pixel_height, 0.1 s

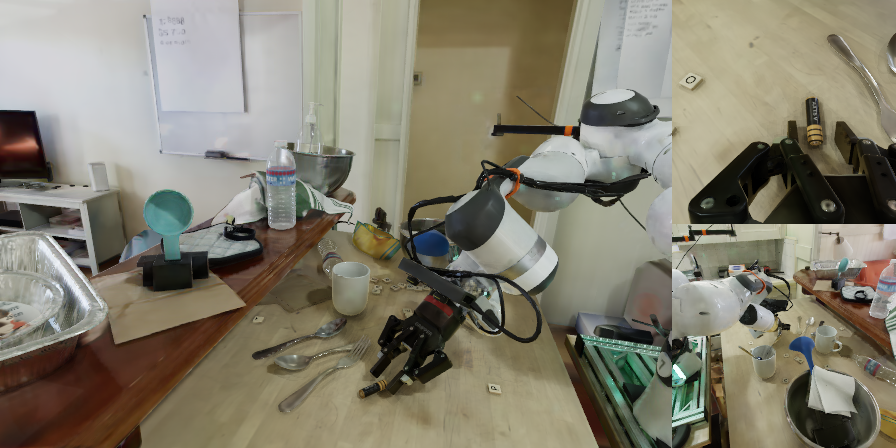R 94 439 513, -67 61 -41, -52 0 85, 40. Camera 458, 1 32 95, 100 -3 0

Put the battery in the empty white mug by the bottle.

R385378020500500500460
